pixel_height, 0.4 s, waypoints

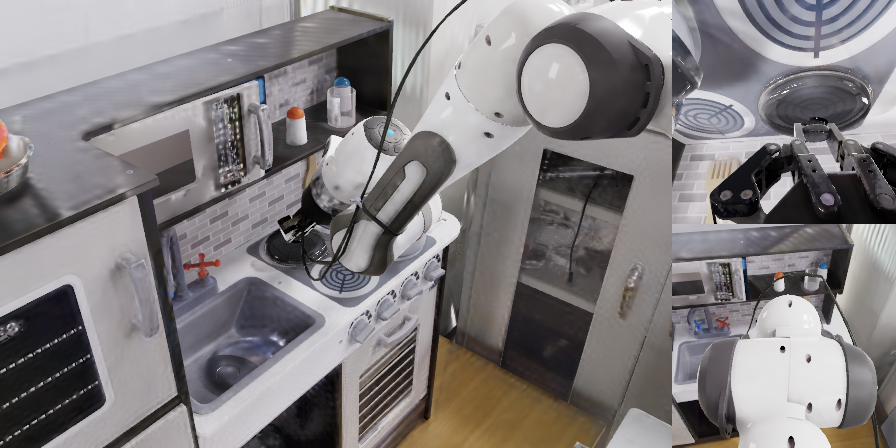R -76 629 945, -41 77 48, -76 0 -65, 30. Camera 737, 0 54 84, 100 1 0

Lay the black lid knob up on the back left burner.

R296233107500498500527
